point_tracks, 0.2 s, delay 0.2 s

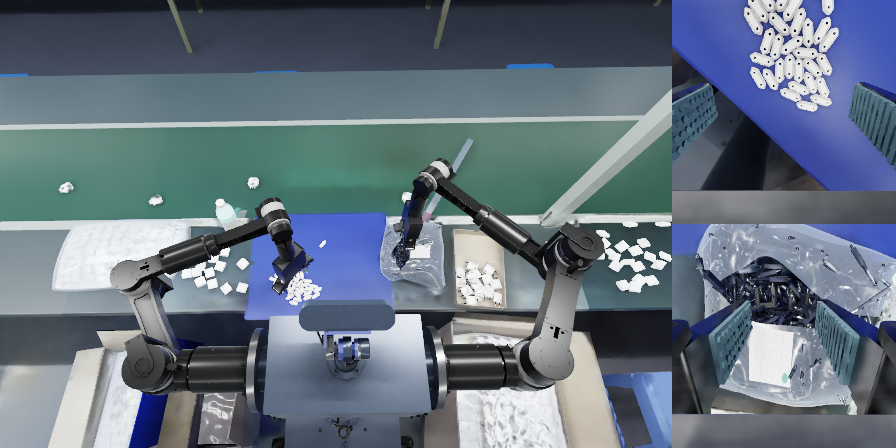R 240 63 1348, 1 48 88, -5 -88 48, 45. L -134 189 1268, 1 48 88, 65 -67 36, 84. Camera 1325, -1 -48 -88
0: (410.0, 225.7, 1.243)
1: (405.9, 250.6, 1.332)
2: (403.4, 233.8, 1.364)
10: (291.4, 267.5, 1.163)
11: (306.2, 270.2, 1.287)
12: (284.4, 293.1, 1.249)

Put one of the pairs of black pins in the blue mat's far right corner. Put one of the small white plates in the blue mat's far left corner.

0: (407.9, 227.6, 1.270)
1: (404.1, 251.8, 1.359)
2: (401.7, 235.5, 1.391)
10: (286.6, 253.0, 1.213)
11: (296.7, 260.4, 1.331)
12: (284.7, 274.9, 1.305)
